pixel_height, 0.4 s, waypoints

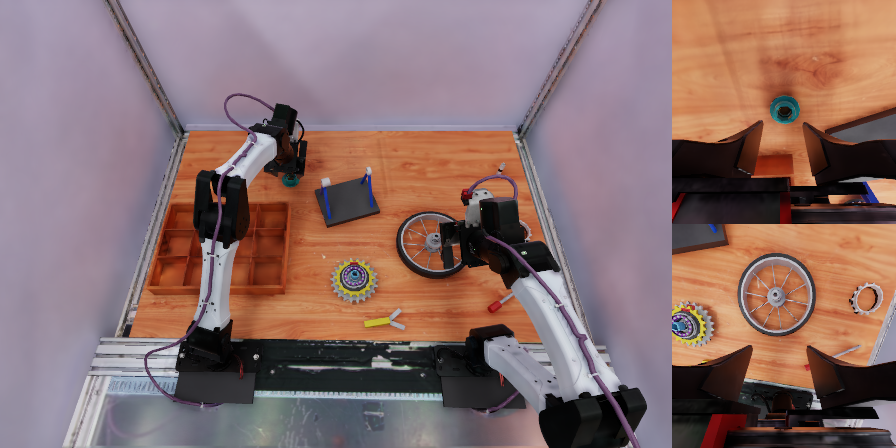R 279 786 392, -11 78 62, 99 0 17, 87. L -161 887 710, 2 89 46, 100 3 -9, 66. Camera 936, -2 86 51, 100 2 0

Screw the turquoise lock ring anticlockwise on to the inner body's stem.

R462251150500500500501 L288171052502501497499
